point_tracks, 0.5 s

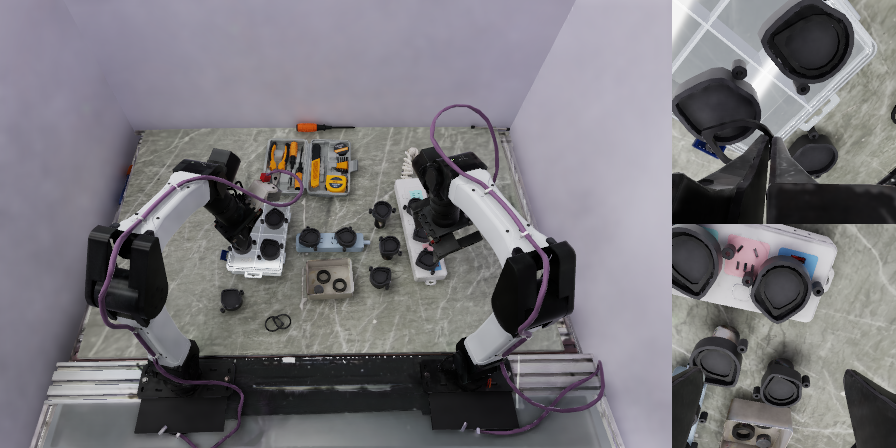R 214 37 934, 23 45 86, 33 80 -50, 88. L -217 46 971, 34 45 83, 65 52 -55, 3. Camera 953, 1 -52 -85
0: (428.6, 215.8, 0.831)
1: (420.1, 221.6, 0.961)
2: (441.4, 260.5, 0.907)
10: (214.5, 220.0, 0.872)
11: (246.6, 246.3, 0.965)
12: (241.4, 240.8, 0.978)

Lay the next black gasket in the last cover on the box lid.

0: (428.6, 215.8, 0.831)
1: (420.0, 221.6, 0.962)
2: (441.4, 260.6, 0.907)
10: (213.8, 213.8, 0.874)
11: (247.8, 239.8, 0.966)
12: (243.6, 235.2, 0.977)
